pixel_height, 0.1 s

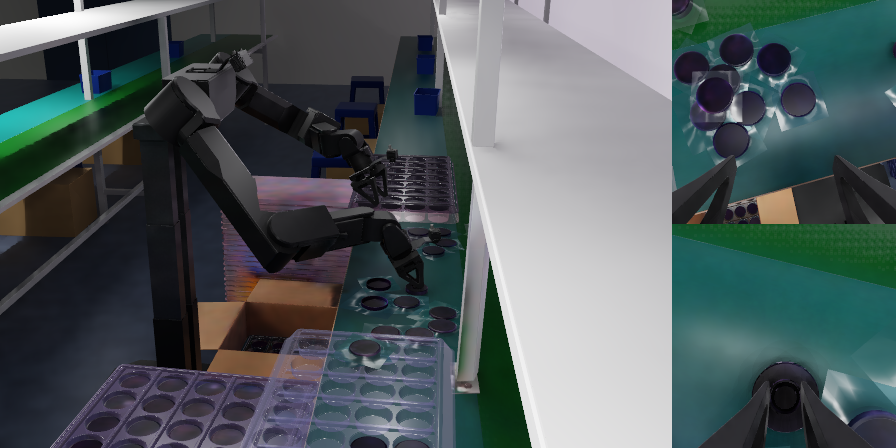R 201 773 1704, 47 88 8, 16 1 -99, 24. L 119 646 1986, 47 86 -19, -36 -1 -93, 75. Camera 799, 0 34 94, 100 0 0

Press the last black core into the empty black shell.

R418263075500499498487 L380197153500500500501
